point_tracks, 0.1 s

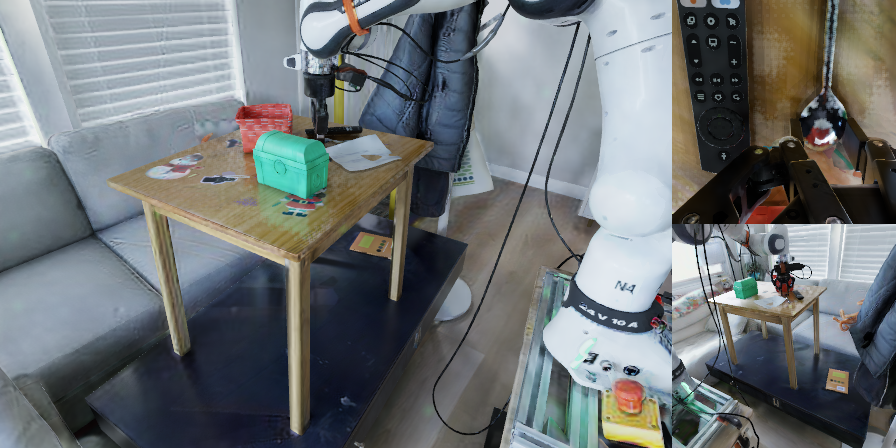R -43 -216 1019, -2 85 53, 16 53 -83, 34. Camera 361, 1 -85 -52
0: (319.4, 92.4, 0.955)
1: (318.1, 136.4, 1.042)
2: (320.7, 143.8, 0.997)

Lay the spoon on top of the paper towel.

0: (321.2, 95.0, 0.958)
1: (320.8, 141.2, 1.030)
2: (321.8, 143.9, 1.013)
